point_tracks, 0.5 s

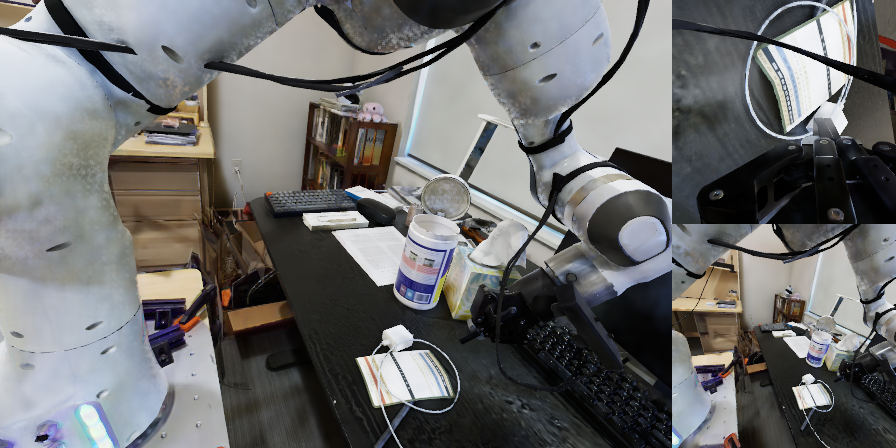R 223 192 563, -75 57 34, -65 -72 -23, 1. Camera 472, 13 -89 -43
0: (531.2, 301.1, 0.522)
1: (468.3, 338.9, 0.565)
2: (461.6, 331.2, 0.561)

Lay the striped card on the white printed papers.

0: (530.1, 323.6, 0.531)
1: (464.3, 356.4, 0.566)
2: (459.3, 349.2, 0.559)
